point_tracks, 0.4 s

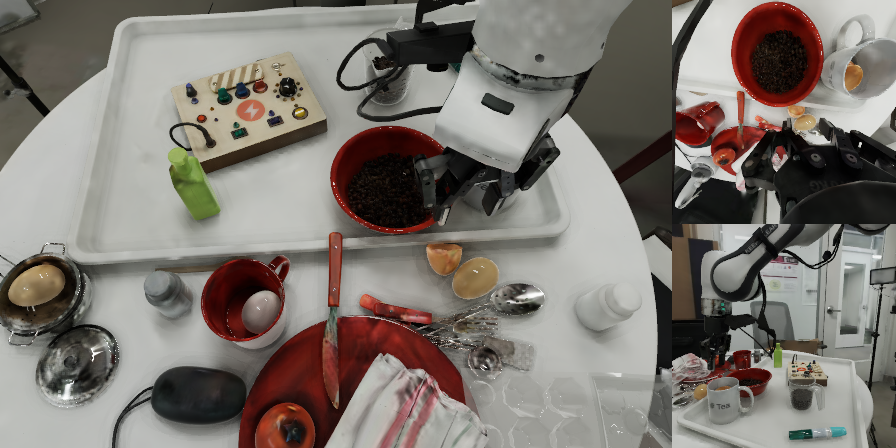R 142 -15 491, 2 54 84, 98 -18 10, 53. Camera 546, 0 -45 -89
0: (496.7, 133.4, 0.389)
1: (433.1, 216.7, 0.487)
2: (496.9, 204.9, 0.494)

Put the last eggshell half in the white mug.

0: (488.4, 155.4, 0.393)
1: (428.1, 234.3, 0.490)
2: (491.3, 221.5, 0.497)
